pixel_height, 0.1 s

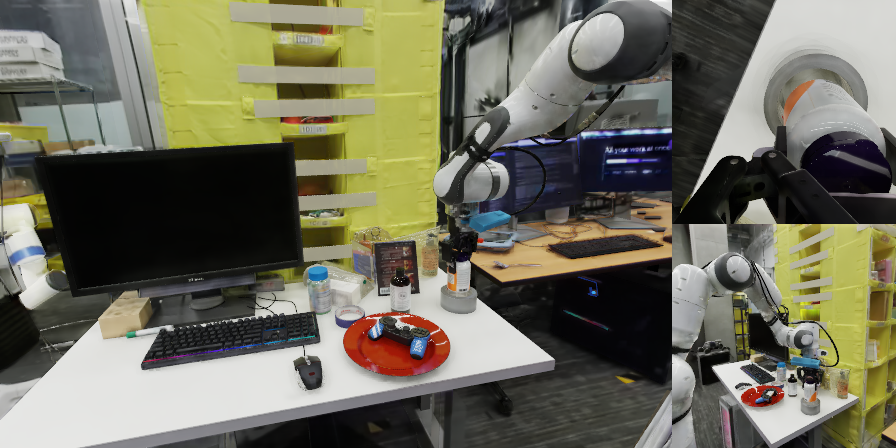R 340 400 905, 0 100 0, -82 0 -58, 64. Camera 521, -2 26 97, 100 6 0

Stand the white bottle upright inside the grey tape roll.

R459270116500500500461
